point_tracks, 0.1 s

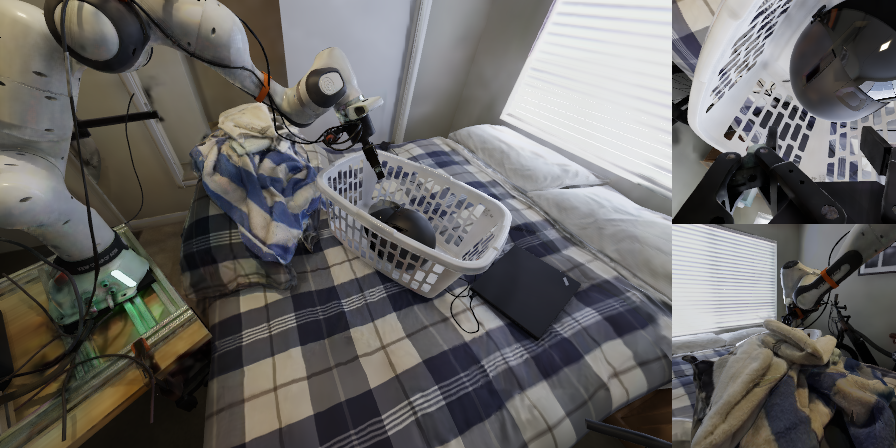R 134 -151 743, 46 82 33, 8 -41 91, 70. Camera 732, 1 -72 -69
0: (363.3, 136.9, 0.704)
1: (381.6, 177.7, 0.702)
2: (379.0, 171.0, 0.784)

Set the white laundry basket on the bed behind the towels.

0: (354.7, 141.2, 0.677)
1: (367.8, 185.9, 0.677)
2: (374.1, 176.1, 0.752)
